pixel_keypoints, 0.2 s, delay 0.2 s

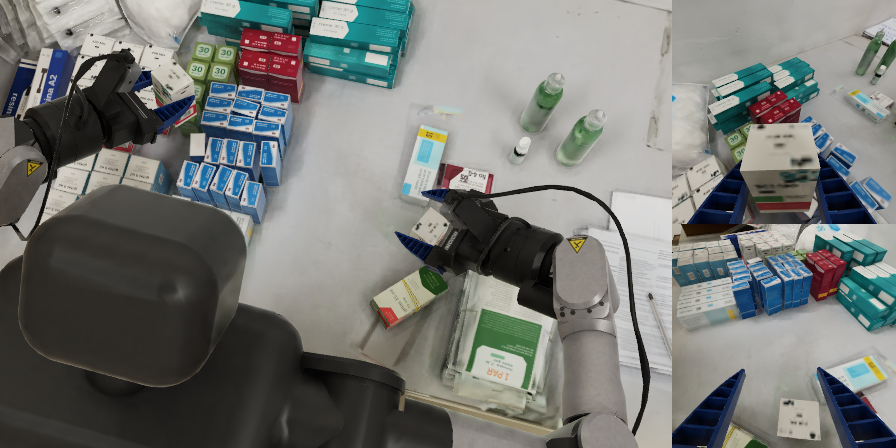R 123 -10 1240, -72 -30 63, 55 -80 25, 73. L -241 -201 1224, 70 -40 59, 64 71 -28, 50. Camera 1338, 0 -29 -96

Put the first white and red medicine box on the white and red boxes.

R669559515593554527632487525 L258315524312252530297242517
